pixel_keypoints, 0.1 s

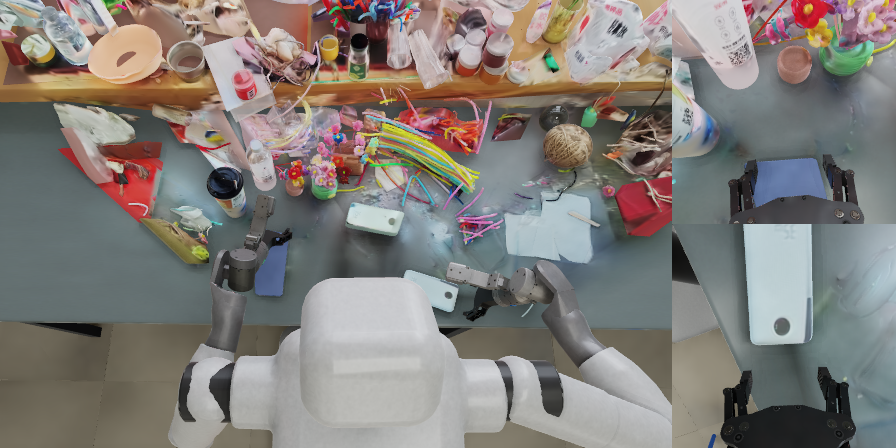R 342 191 1210, -24 24 94, 32 -90 31, 72. L -167 12 1260, 15 -35 93, 98 21 -8, 72. Camera 1256, 1 -32 -95

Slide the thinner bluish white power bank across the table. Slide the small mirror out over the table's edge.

R660604500630638500638587500 L426534502456512502423502501
